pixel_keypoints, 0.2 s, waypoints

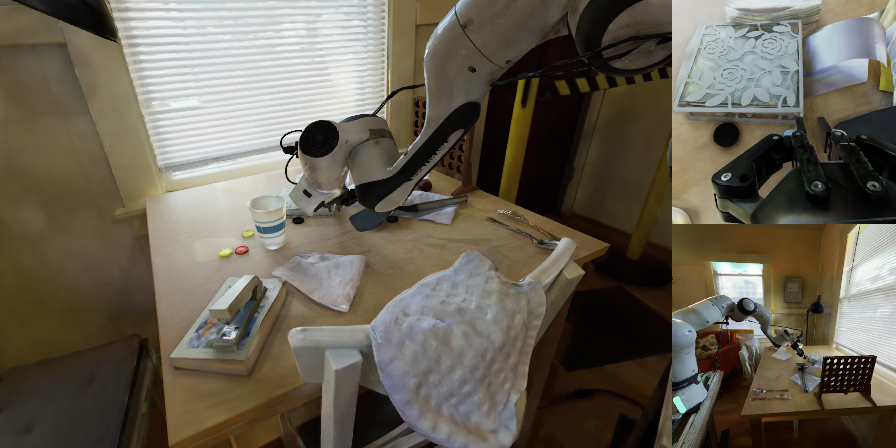R -4 -45 928, 7 29 96, 100 -5 -5, 20. Camera 441, -6 -88 -47

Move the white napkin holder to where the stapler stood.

R493457527488482525506481523
